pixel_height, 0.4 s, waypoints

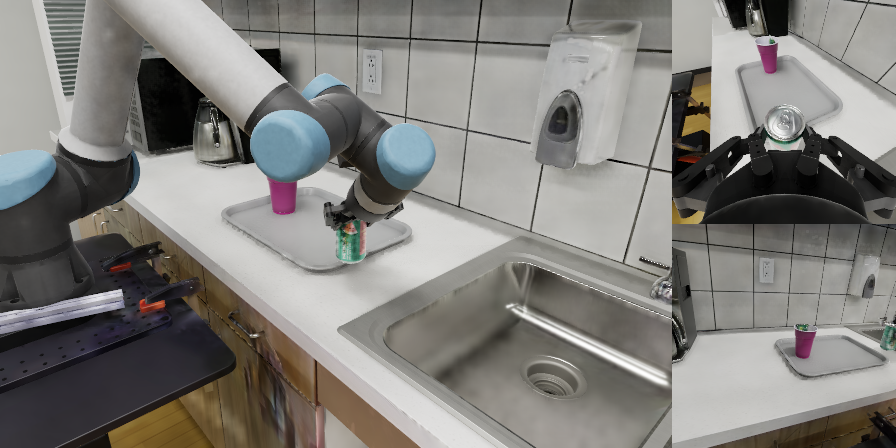R 30 349 805, -21 65 73, 96 0 28, 54. Camera 467, 0 40 92, 100 0 0

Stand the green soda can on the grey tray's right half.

R344199106500500500460
